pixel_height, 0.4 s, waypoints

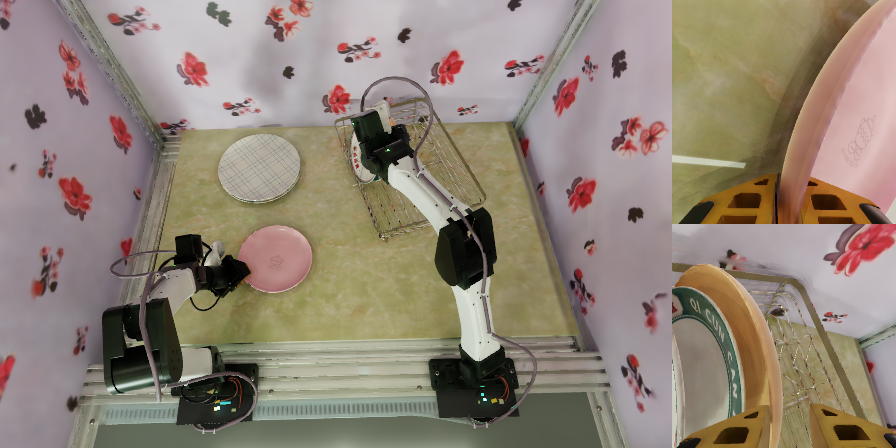R 143 771 670, 39 48 79, 83 -55 -7, 18. L -252 959 360, 50 79 35, 66 -61 44, 6. Camera 982, -1 88 47, 100 2 0

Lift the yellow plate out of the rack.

R396135198497497502501 L247274019498498498494
